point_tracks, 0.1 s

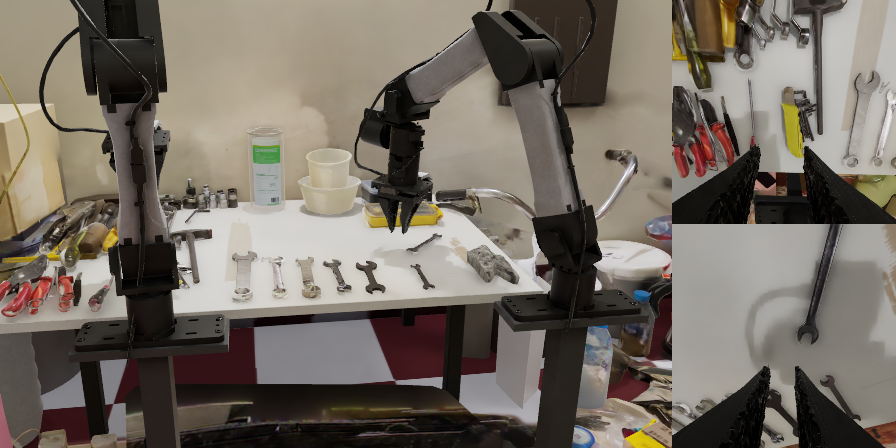R 120 5 1245, -4 94 34, 89 19 -42, 24. L -328 -64 1108, -2 87 50, 99 -4 12, 39. Camera 456, 0 -95 -32
0: (403.7, 165.6, 1.204)
1: (388.2, 224.1, 1.254)
2: (409.3, 228.6, 1.236)
10: (134.1, 120.0, 1.049)
11: (161.3, 186.0, 1.112)
12: (125.4, 187.2, 1.105)

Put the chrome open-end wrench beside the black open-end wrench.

0: (419.8, 158.8, 1.216)
1: (402.9, 214.5, 1.275)
2: (422.8, 220.4, 1.255)
10: (134.1, 119.9, 1.049)
11: (161.5, 185.9, 1.112)
12: (125.2, 187.2, 1.105)
